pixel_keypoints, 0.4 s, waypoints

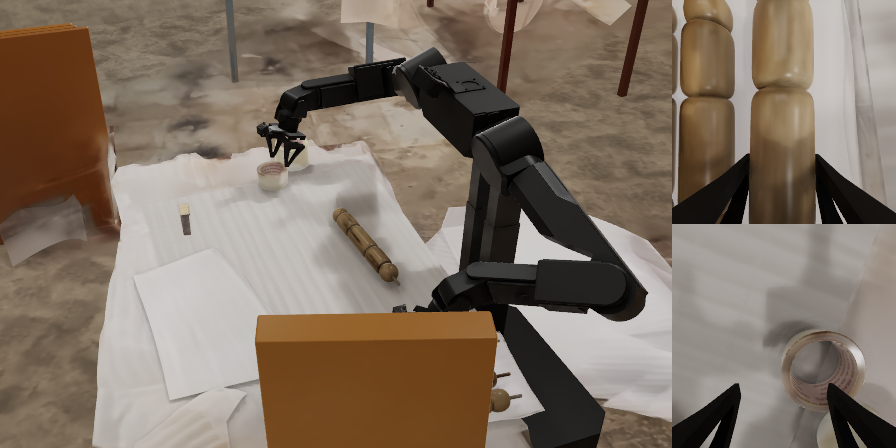R -162 -191 2284, -25 89 37, -65 -44 62, 67. L 165 277 1661, -47 79 41, -23 -55 80, 48. Camera 1239, 0 -83 -56

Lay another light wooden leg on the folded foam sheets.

R454344500455412499435393501 L605643503574700491577712512
